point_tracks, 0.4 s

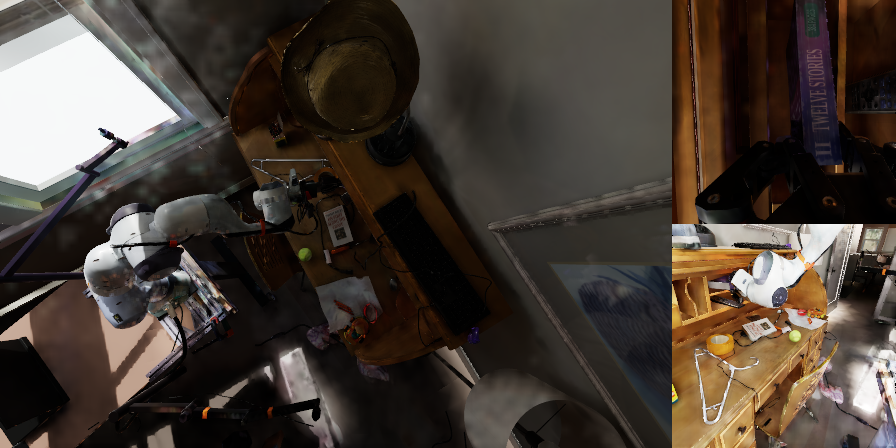R 29 -166 1067, 97 -23 9, -5 18 98, 31. Camera 1302, 0 -16 -99
0: (313.7, 188.6, 1.056)
1: (344.0, 179.6, 1.041)
2: (343.0, 183.9, 1.092)

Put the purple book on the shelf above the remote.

0: (316.5, 186.8, 1.072)
1: (346.1, 179.6, 1.073)
2: (345.7, 181.2, 1.093)
